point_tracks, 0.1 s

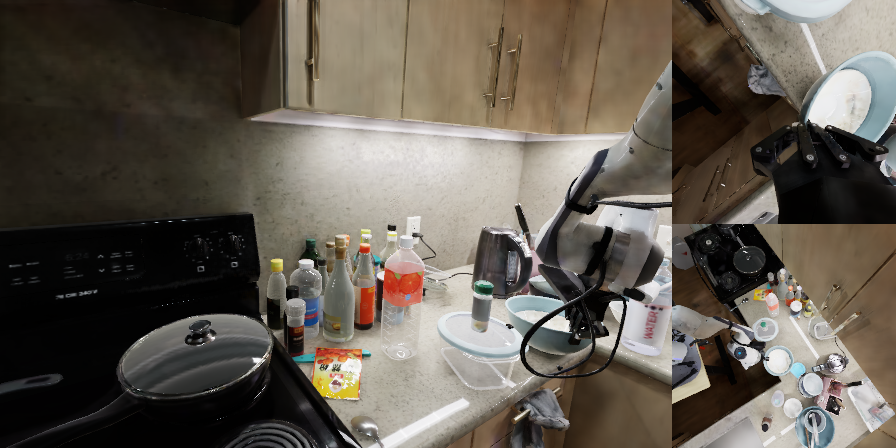R 562 271 771, 0 89 45, 9 -44 89, 5. Camera 490, 2 -98 -20
0: (591.7, 298.2, 0.717)
1: (577.0, 342.5, 0.760)
2: (571.0, 334.5, 0.782)

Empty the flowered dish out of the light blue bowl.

0: (592.2, 296.9, 0.716)
1: (576.8, 340.8, 0.760)
2: (572.0, 334.3, 0.778)
